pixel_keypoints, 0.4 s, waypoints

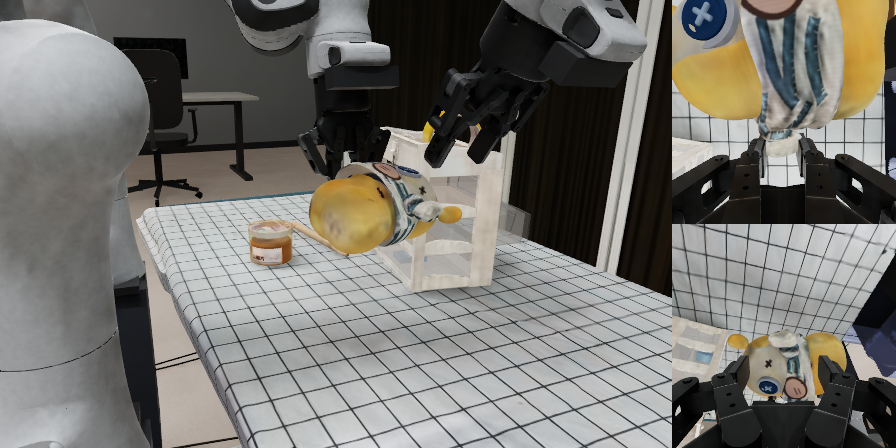R 132 -78 583, -34 71 62, -80 13 -59, 60. L 17 -46 753, 7 99 13, -92 11 -38, 24. Camera 372, 1 -96 -29

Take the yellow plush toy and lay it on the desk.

R658308563624440548579449553 L506318500506451506520448494
